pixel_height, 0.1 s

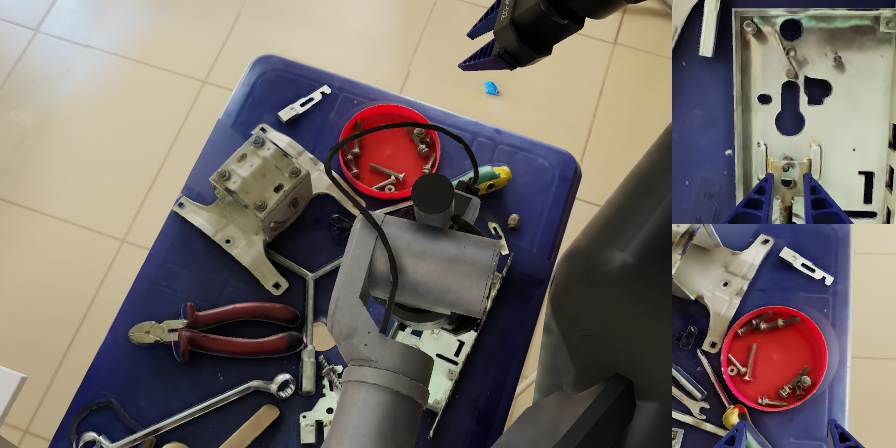R 140 775 578, -57 81 14, 27 3 96, 41. L 104 957 357, 15 95 26, 91 -3 -42, 17. Camera 1000, 0 90 43, 100 0 0

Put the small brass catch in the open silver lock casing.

R470048225500500500499 L427310038500500500484
